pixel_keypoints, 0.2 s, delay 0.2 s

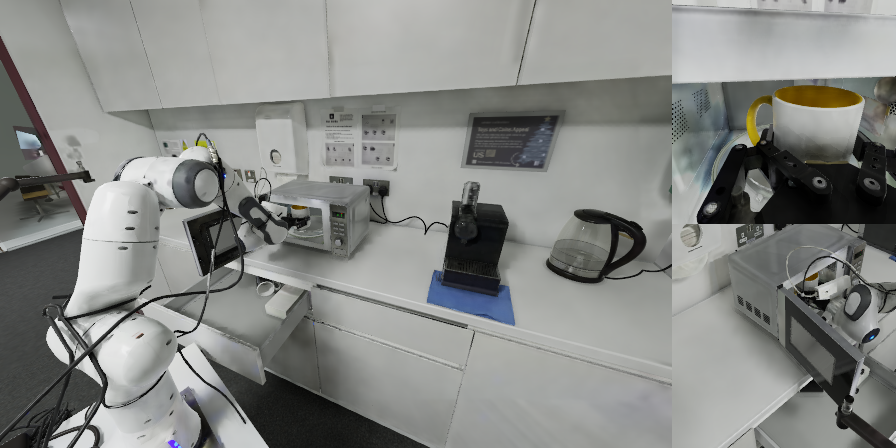R -157 -40 1181, 57 -33 75, 82 23 -52, 82. Camera 594, -4 -91 -41

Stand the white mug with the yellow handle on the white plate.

R459500571471487558480491578
